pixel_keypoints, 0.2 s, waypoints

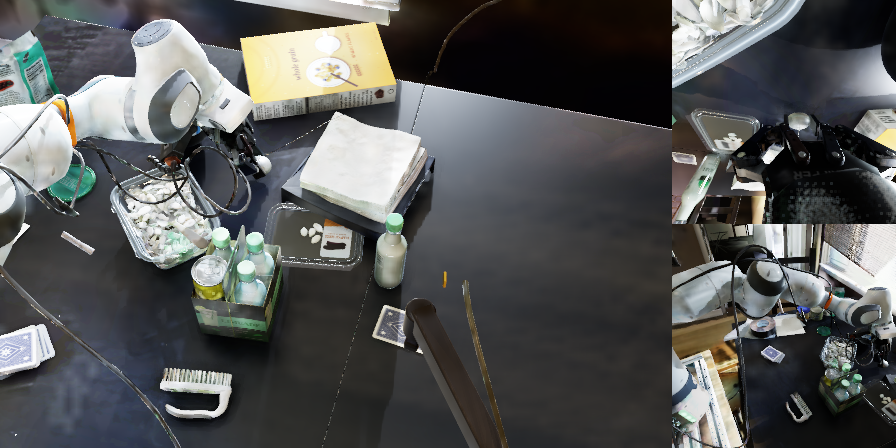R -144 -111 1334, 37 50 78, -13 -81 57, 42. Camera 1037, 0 -60 -80

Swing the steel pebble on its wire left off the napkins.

R397359510429421519428408501
